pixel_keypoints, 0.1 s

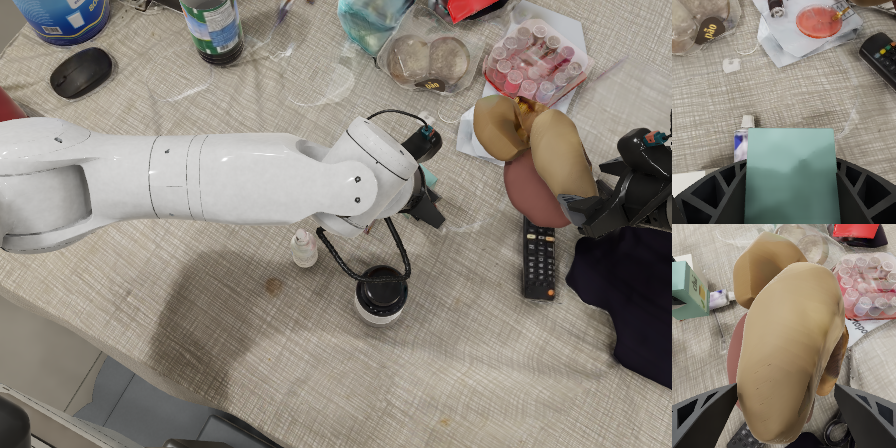R 306 -43 814, -34 -18 92, 81 -56 19, 67. L 101 -50 900, 31 -2 95, 72 66 -22, 45. Camera 951, 0 -32 -95

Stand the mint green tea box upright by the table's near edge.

R829469500736462505765431495 L521435440567476444538422447
